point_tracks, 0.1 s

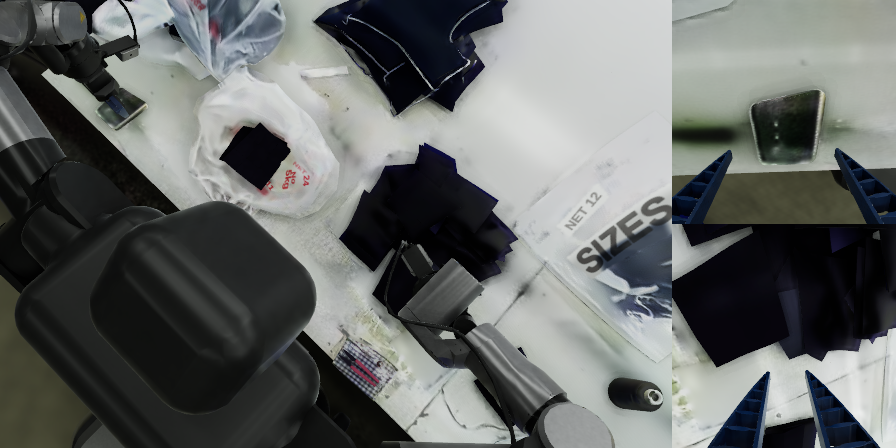R 216 146 1055, 22 10 97, 80 -58 -12, 35. L -508 -280 1204, 0 24 97, 71 68 -17, 100. Camera 1150, 0 -25 -97
0: (444.8, 300.8, 0.939)
1: (434.4, 306.0, 1.058)
2: (457.6, 290.2, 1.052)
10: (85.2, 71.5, 1.088)
11: (126.7, 116.7, 1.194)
12: (92.5, 82.2, 1.215)

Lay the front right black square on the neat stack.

0: (454.0, 319.8, 0.933)
1: (442.1, 323.5, 1.053)
2: (465.6, 307.2, 1.047)
10: (85.2, 71.6, 1.088)
11: (126.8, 116.8, 1.194)
12: (92.4, 82.1, 1.215)
